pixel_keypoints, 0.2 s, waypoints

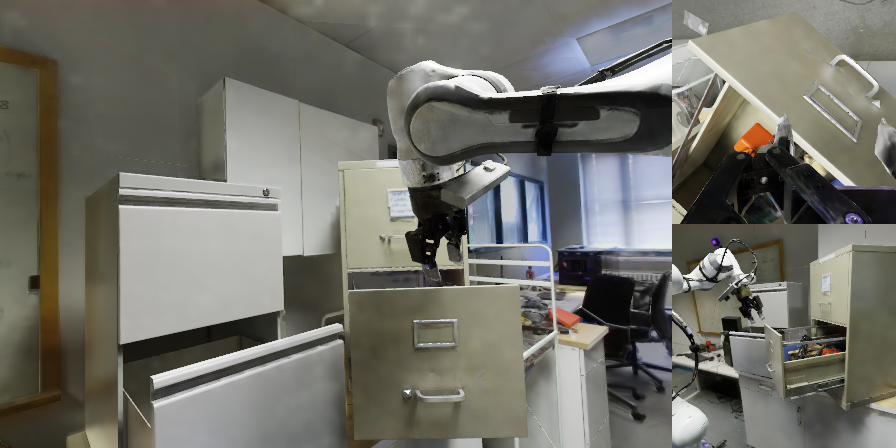R 206 85 610, 26 91 33, -76 40 -51, 58. Camera 542, -4 -100 4

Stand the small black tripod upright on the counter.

R592468590616542564585563582
